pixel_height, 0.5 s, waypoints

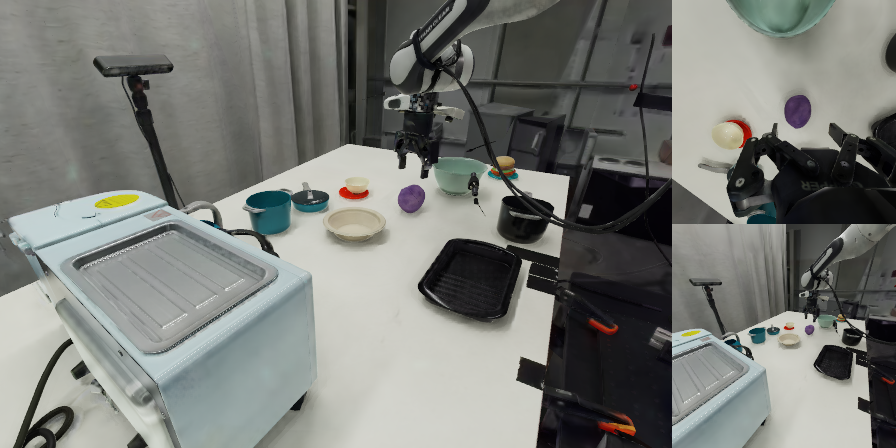R 205 317 893, -1 100 0, 49 0 -87, 88. Camera 427, -1 47 89, 100 2 0

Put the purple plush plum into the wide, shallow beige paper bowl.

R411201028500500500499
